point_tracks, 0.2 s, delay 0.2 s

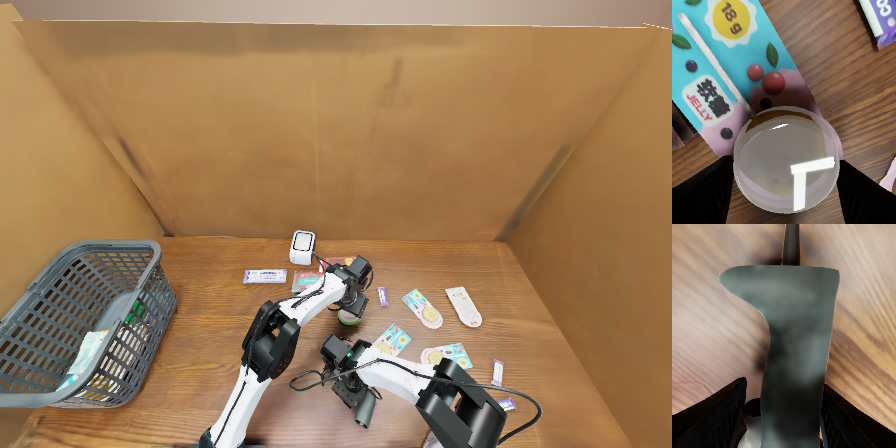R 47 481 772, -1 71 70, 69 -51 52, 49. L 50 279 910, 11 54 83, 90 31 -32, 65. Camera 913, 1 -71 -71
0: (354.5, 377.5, 0.688)
1: (344.1, 400.3, 0.754)
2: (359.8, 380.5, 0.790)
10: (348.1, 294.5, 0.810)
11: (362.3, 310.9, 0.897)
12: (339.5, 300.8, 0.924)

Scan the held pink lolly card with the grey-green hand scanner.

0: (354.5, 377.5, 0.688)
1: (344.9, 399.3, 0.756)
2: (359.0, 381.5, 0.788)
10: (348.5, 297.4, 0.816)
11: (360.6, 313.7, 0.903)
12: (339.6, 303.9, 0.927)
